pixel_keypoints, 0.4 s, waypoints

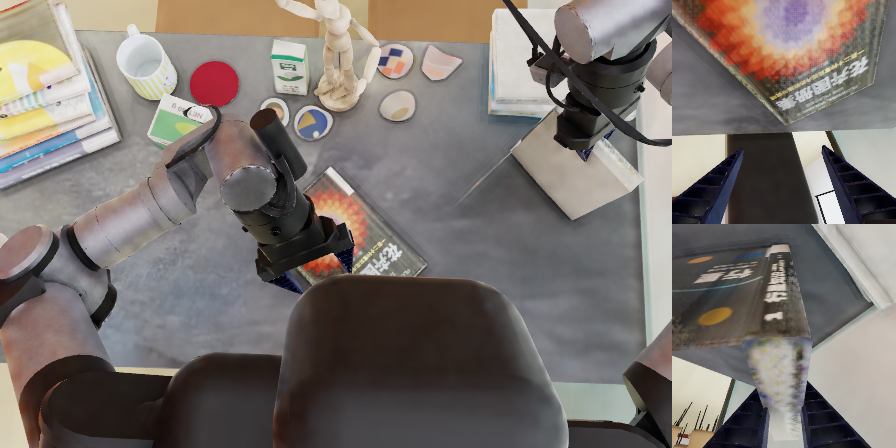R 369 -107 903, 18 39 90, 77 -63 11, 26. L -19 84 954, 36 55 76, 91 -38 -15, 80. Camera 1059, 0 -17 -99

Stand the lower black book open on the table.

R771324506749398507759386503 L459523495521566499458599499
